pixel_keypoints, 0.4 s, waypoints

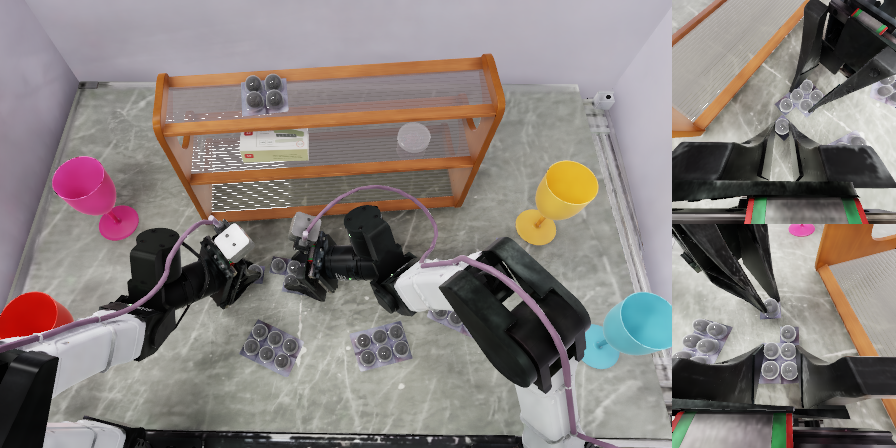R -77 85 884, -92 3 39, 16 -87 46, 50. L -147 78 858, 70 -29 65, 63 69 -37, 23. Camera 852, -1 -44 -90

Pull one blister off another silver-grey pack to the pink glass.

R520571500453596502461547498 L311600498355535525335528512
